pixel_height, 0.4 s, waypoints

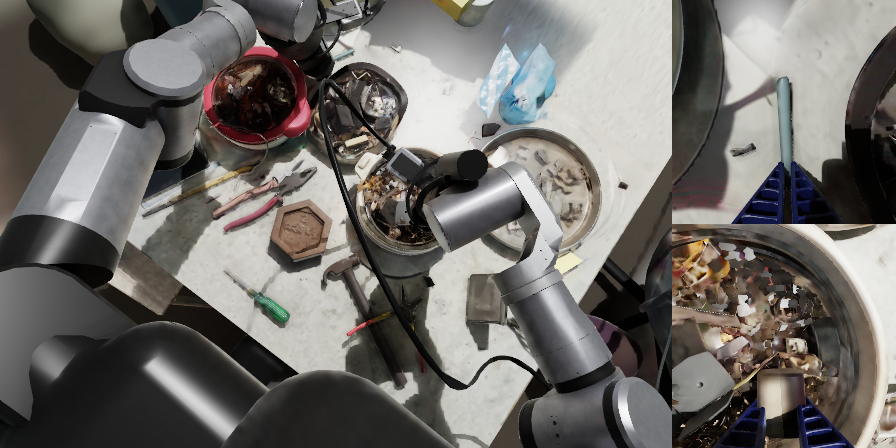R 167 828 214, -8 94 32, 62 -21 76, 22. L -23 876 495, 30 92 23, 39 10 -91, 7. Camera 889, 0 98 19, 100 0 0

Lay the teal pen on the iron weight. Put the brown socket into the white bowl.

R431195061501500499524 L324061013500500500494
